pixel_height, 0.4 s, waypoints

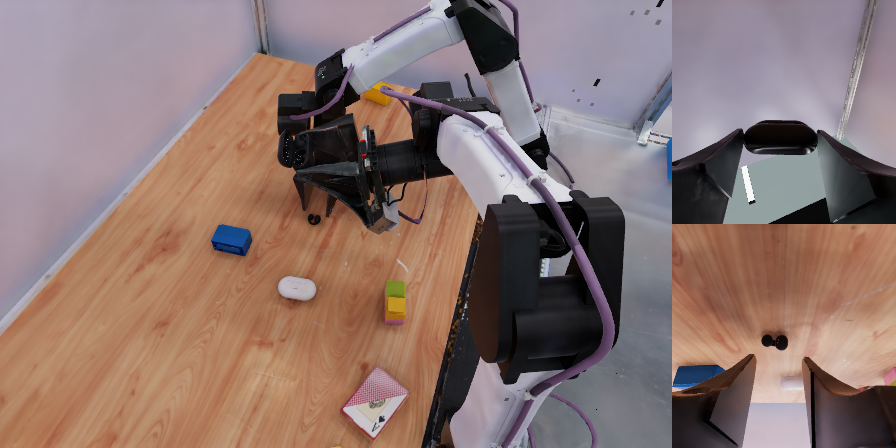R -32 665 559, -6 98 -19, 93 -1 -36, 46. L -33 408 423, -97 24 -2, 0 -4 -100, 68. Camera 700, 0 79 61, 100 0 0

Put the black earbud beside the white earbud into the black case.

R317212013500496501501 L309159292500500500485
